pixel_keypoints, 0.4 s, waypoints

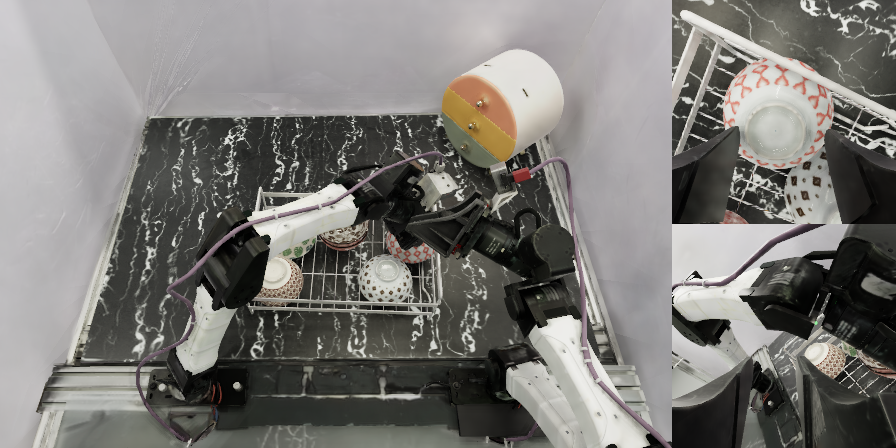R 135 -4 738, -85 -51 12, 29 -27 92, 35. L 167 8 976, 65 18 74, 37 78 -51, 67. Camera 960, -2 -52 -85

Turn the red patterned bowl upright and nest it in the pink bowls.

R646552499579503497583490503 L543493512584528512566486508
